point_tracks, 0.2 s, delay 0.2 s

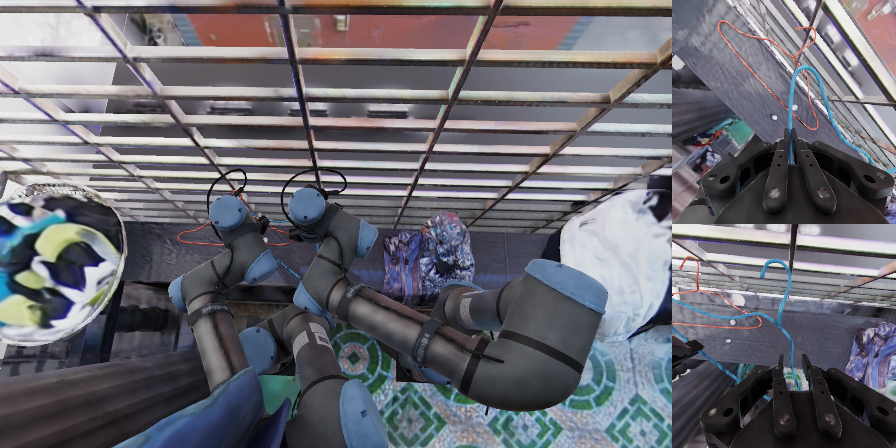R -55 43 1054, 2 26 97, 100 -8 0, 30. L -233 47 1084, -1 23 97, 69 -70 18, 5. Camera 1200, -3 -26 -96
0: (313.2, 228.7, 0.939)
1: (307.6, 239.9, 1.054)
2: (325.4, 238.6, 1.055)
10: (246.9, 231.3, 0.967)
11: (259.1, 237.0, 1.086)
12: (252.9, 243.1, 1.082)

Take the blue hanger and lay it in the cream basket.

0: (312.7, 227.1, 0.926)
1: (307.0, 238.6, 1.042)
2: (324.9, 237.2, 1.042)
10: (246.9, 231.3, 0.967)
11: (258.5, 237.6, 1.086)
12: (253.5, 242.5, 1.082)
